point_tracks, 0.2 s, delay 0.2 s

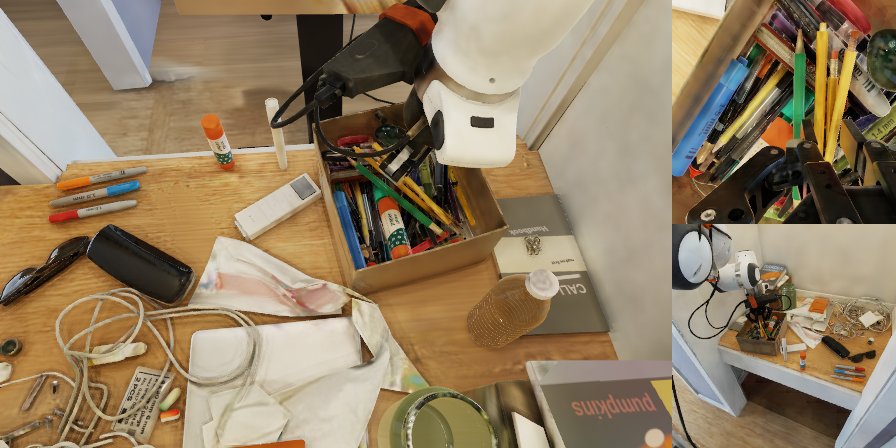R 87 -72 544, -16 33 93, 66 -66 35, 25. Camera 553, 0 -45 -89
0: (437.3, 117.4, 0.433)
1: (391.8, 180.2, 0.536)
2: (412.6, 159.0, 0.552)

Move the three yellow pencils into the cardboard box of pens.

0: (448.8, 59.2, 0.362)
1: (385.1, 152.5, 0.462)
2: (432.2, 114.6, 0.487)
